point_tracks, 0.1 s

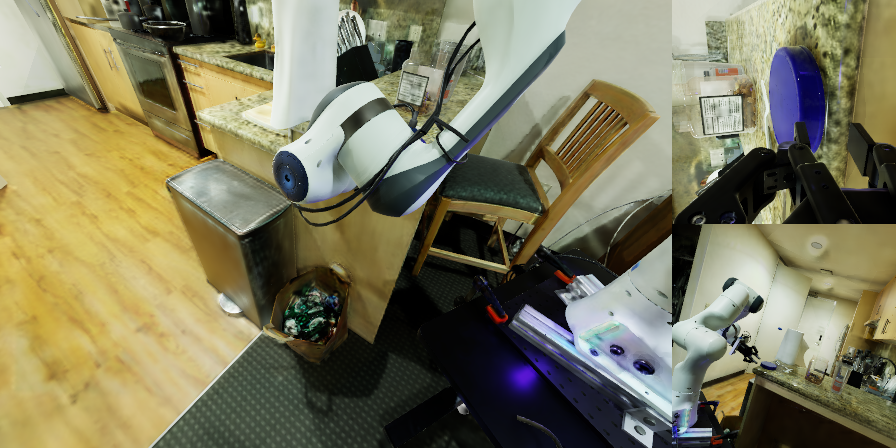R 121 -157 623, 52 -29 81, -23 86 45, 35. Camera 310, 7 -74 -67
0: (366.1, 161.5, 0.526)
1: (391.9, 144.6, 0.611)
2: (384.4, 167.6, 0.636)

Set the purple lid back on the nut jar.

0: (367.7, 161.2, 0.531)
1: (392.9, 144.6, 0.616)
2: (385.5, 167.3, 0.640)
